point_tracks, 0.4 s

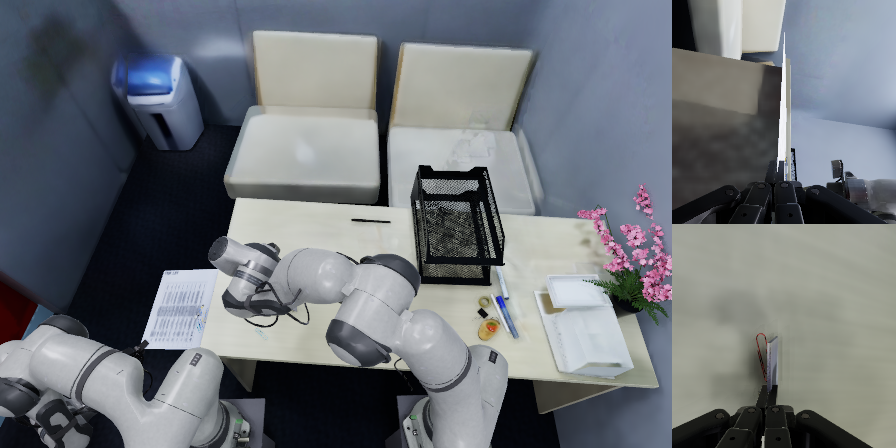R -160 224 1297, 41 45 79, 91 -31 -29, 3. L -618 390 1313, 62 -71 33, -19 -55 -82, 2. Camera 1271, 2 -54 -84
0: (265.5, 281.4, 1.202)
1: (282.9, 295.1, 1.300)
2: (289.0, 293.3, 1.294)
10: (115.3, 375.6, 1.273)
11: (143.0, 343.6, 1.304)
12: (146.9, 345.7, 1.322)

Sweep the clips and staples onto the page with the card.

0: (250.5, 283.0, 1.199)
1: (269.3, 296.7, 1.297)
2: (274.7, 295.1, 1.291)
10: (116.0, 375.5, 1.273)
11: (144.0, 343.7, 1.304)
12: (147.5, 345.6, 1.320)
